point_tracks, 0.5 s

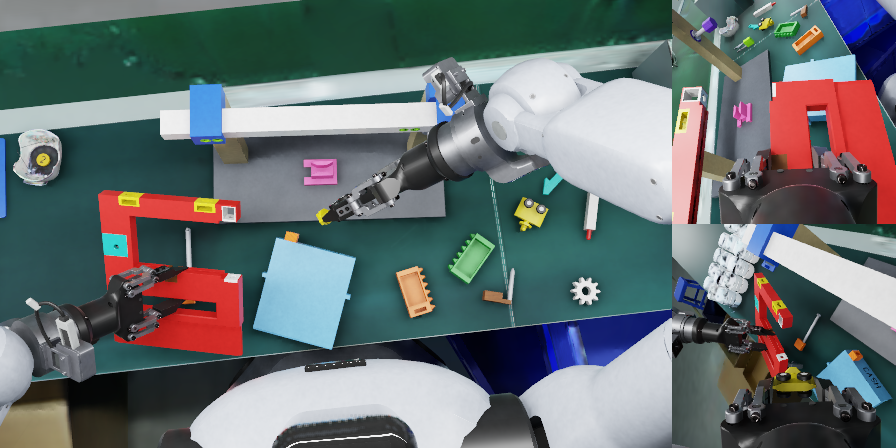R 4 -18 987, -69 34 64, 52 -38 76, 46. L -222 86 1129, 64 -27 72, -2 93 37, 44. Camera 1273, 0 -17 -99
0: (409.8, 173.4, 0.910)
1: (325.1, 220.0, 0.962)
2: (352.0, 200.7, 1.011)
10: (112.2, 312.7, 1.043)
11: (183.6, 303.3, 1.141)
12: (181.3, 263.5, 1.118)

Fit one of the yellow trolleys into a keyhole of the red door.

0: (412.5, 169.1, 0.916)
1: (336.5, 207.2, 0.984)
2: (345.0, 202.3, 1.000)
10: (141.2, 302.6, 1.036)
11: (213.6, 291.2, 1.123)
12: (217.1, 280.5, 1.114)
